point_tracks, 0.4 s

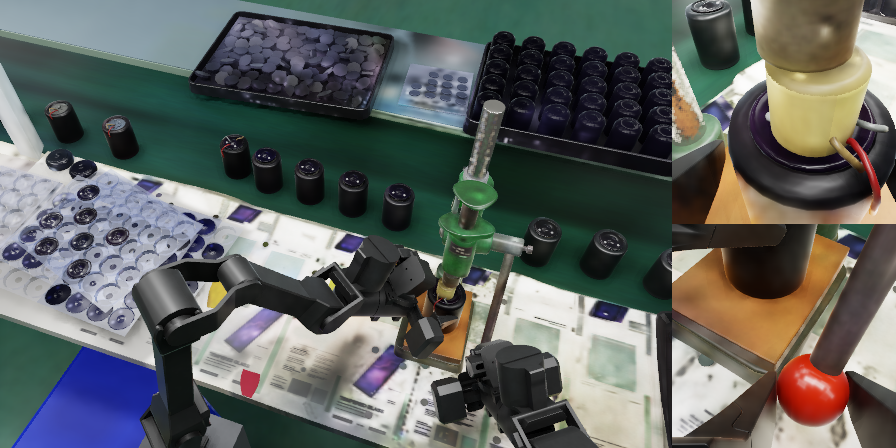R 227 226 880, -11 -20 97, 97 -23 6, 27. L 176 127 926, 87 9 49, 27 74 -61, 72. Camera 891, 0 -64 -77
0: (510.5, 406.2, 0.763)
1: (465.0, 370.2, 0.878)
2: (493.1, 362.9, 0.881)
10: (382.2, 298.8, 0.867)
11: (452.7, 323.7, 0.898)
12: (431.2, 277.9, 0.954)

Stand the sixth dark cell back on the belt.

0: (519.8, 417.0, 0.718)
1: (469.0, 380.8, 0.832)
2: (490.8, 375.7, 0.838)
10: (382.3, 298.8, 0.867)
11: (449.5, 316.7, 0.906)
12: (434.5, 284.6, 0.945)
